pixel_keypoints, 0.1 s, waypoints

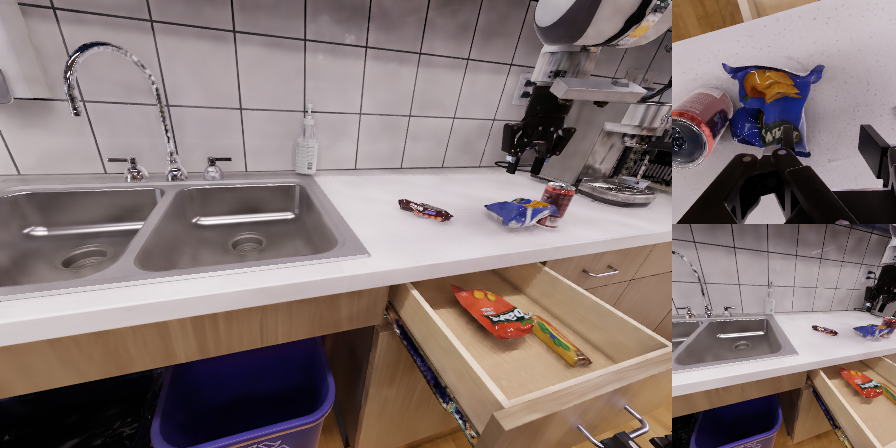R 413 -119 595, -5 88 47, -100 -2 -7, 51. Camera 462, 6 -89 -44

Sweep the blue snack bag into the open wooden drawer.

R711330557705415545673413549
